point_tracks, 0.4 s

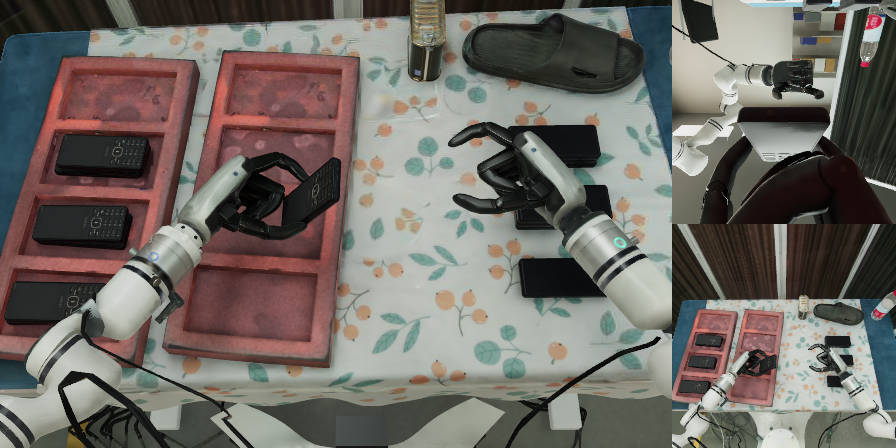R 142 -58 790, -95 -15 -28, 1 -90 44, 65, tips -37 85 125, -51 139 138, -41 82 79, -53 83 61, -69 81 50. L -41 -25 818, 98 -5 -20, 4 -90 42, 53, tips 35 86 122, 58 130 138, 53 77 89, 60 78 64, 75 77 52. Camera 890, -4 -43 -90
0: (550.1, 190.6, 0.824)
1: (462.5, 206.3, 0.771)
2: (457.7, 141.7, 0.809)
3: (-0.037, 0.085, 0.125)
4: (-0.051, 0.139, 0.138)
5: (-0.041, 0.082, 0.079)
6: (-0.053, 0.083, 0.061)
7: (-0.069, 0.081, 0.050)
10: (206.4, 207.8, 0.842)
11: (303.6, 175.7, 0.834)
12: (299.5, 230.9, 0.803)
13: (0.035, 0.086, 0.122)
14: (0.058, 0.130, 0.138)
15: (0.053, 0.077, 0.089)
16: (0.060, 0.078, 0.064)
17: (0.075, 0.077, 0.052)

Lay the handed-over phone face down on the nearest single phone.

0: (480.0, 176.8, 0.826)
1: (397.7, 187.0, 0.753)
2: (395.6, 114.5, 0.794)
3: (-0.037, 0.086, 0.125)
10: (280.9, 191.4, 0.869)
11: (354.7, 138.3, 0.811)
12: (354.5, 183.6, 0.785)
